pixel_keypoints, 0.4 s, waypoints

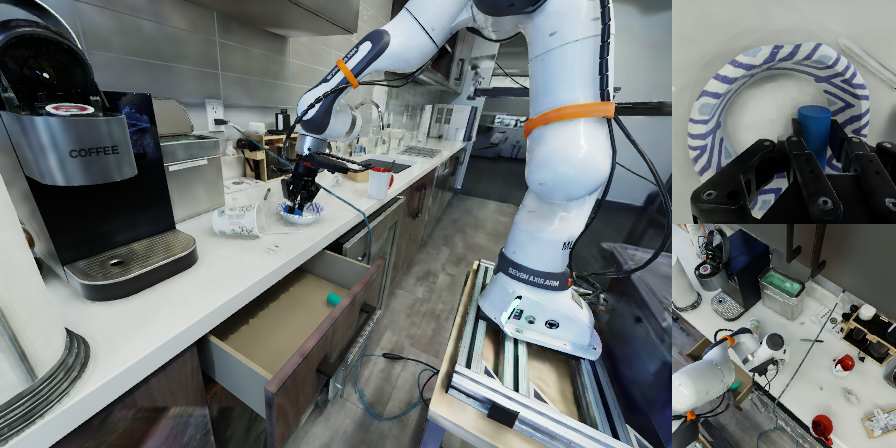R -121 -41 811, -26 94 23, -68 -1 -73, 28. Camera 334, 7 -91 -41

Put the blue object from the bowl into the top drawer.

R479395419473459415468458440
